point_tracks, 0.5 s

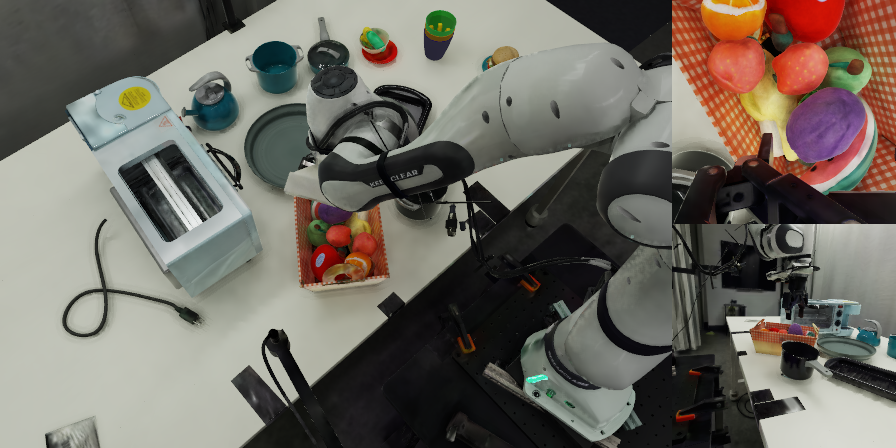R 0 -50 1050, 1 46 89, -95 -28 15, 88. Camera 1059, -1 -45 -89
0: (335.3, 166.7, 0.944)
1: (361.2, 206.7, 1.042)
2: (311.1, 192.3, 1.059)

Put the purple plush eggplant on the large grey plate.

0: (332.4, 167.0, 0.946)
1: (358.6, 206.4, 1.045)
2: (308.7, 192.0, 1.062)
